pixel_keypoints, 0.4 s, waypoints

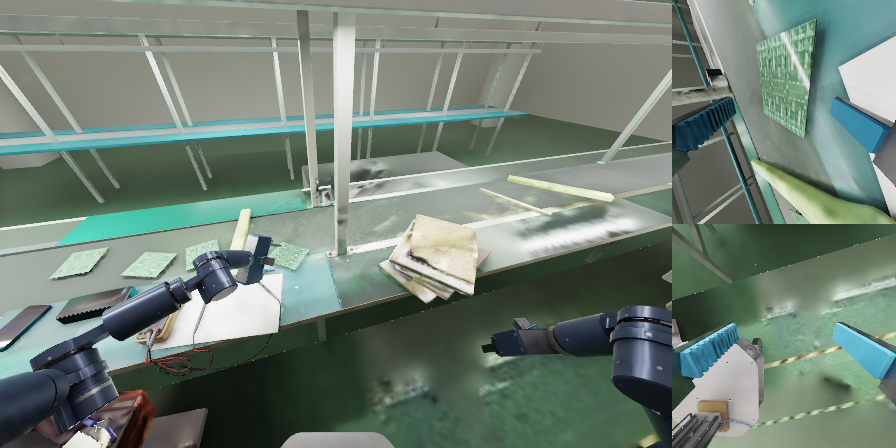R 426 312 536, -1 57 82, 100 -1 2, 92. L -237 130 829, 29 12 95, -25 97 -5, 92. Base. Camera 675, 0 -80 -61

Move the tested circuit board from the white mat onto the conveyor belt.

R707678500647687499690686499 L422547516438566514446524513 B500500500
